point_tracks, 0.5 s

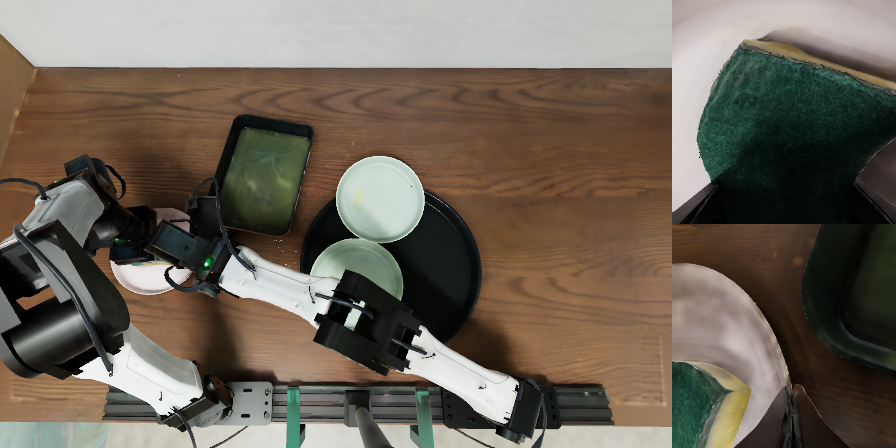R -278 30 804, -39 -20 90, 92 -6 38, 3. L -373 48 791, 1 37 93, -12 -92 37, 53. Camera 789, 0 -34 -94
0: (206.0, 254.7, 0.696)
1: (195.0, 239.1, 0.799)
2: (206.8, 238.3, 0.808)
10: (120.6, 226.1, 0.680)
11: (152.6, 230.9, 0.805)
12: (150.7, 265.1, 0.778)

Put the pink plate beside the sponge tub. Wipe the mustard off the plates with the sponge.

0: (204.4, 253.1, 0.688)
1: (185.8, 237.6, 0.785)
2: (210.7, 235.8, 0.804)
10: (120.7, 226.1, 0.680)
11: (152.5, 233.4, 0.803)
12: (150.9, 262.5, 0.780)
